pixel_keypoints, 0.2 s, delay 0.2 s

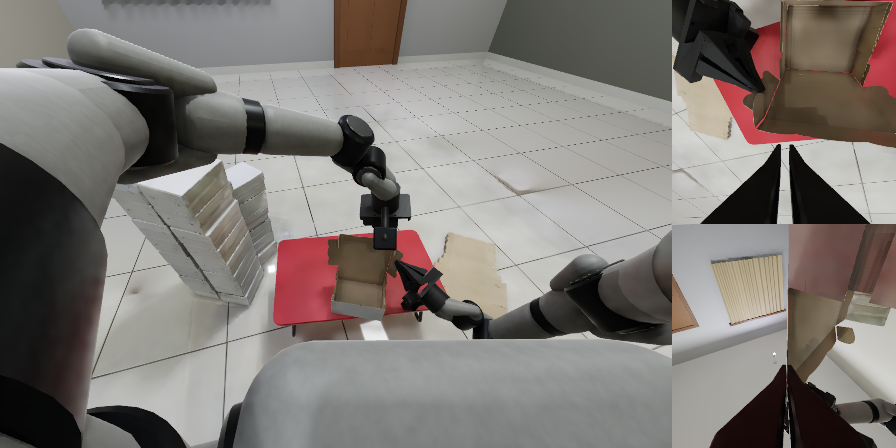R 163 104 610, -65 -66 37, -74 44 -51, 1. L 114 17 556, 14 63 76, -98 -1 19, 7. Base. Camera 641, 0 -70 -71

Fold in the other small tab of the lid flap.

R600614500564558497561562503 L541449523539507510548506511 B500500500
